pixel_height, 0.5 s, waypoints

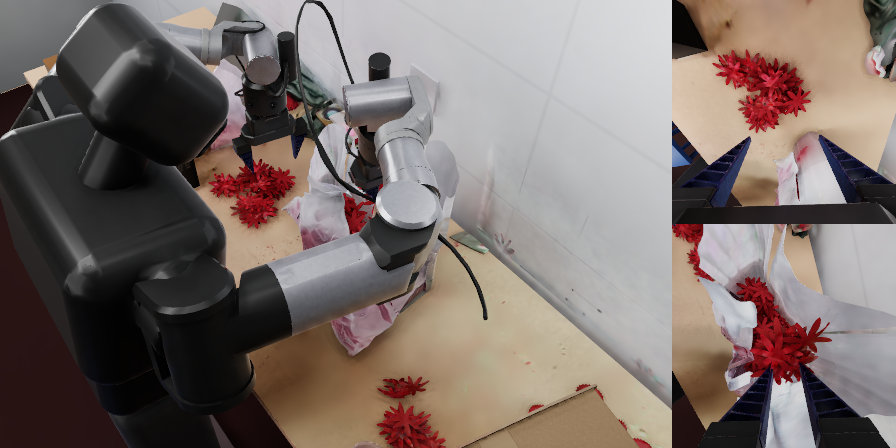R 94 899 863, 2 95 30, 93 -13 35, 38. L -142 1013 1069, 0 100 0, 89 0 45, 102. Camera 1141, 0 75 66, 100 0 0

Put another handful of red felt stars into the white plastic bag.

R384222137499500500462 L273161128500500500501
